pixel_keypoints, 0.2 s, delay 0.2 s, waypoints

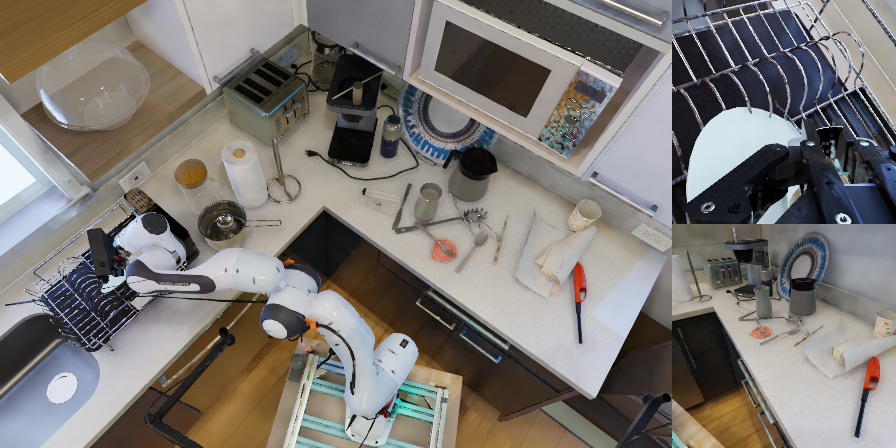R -726 126 1424, -70 37 61, -30 -93 22, 18. Camera 1502, 0 -49 -87

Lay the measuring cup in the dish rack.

R284543513269571511267548513
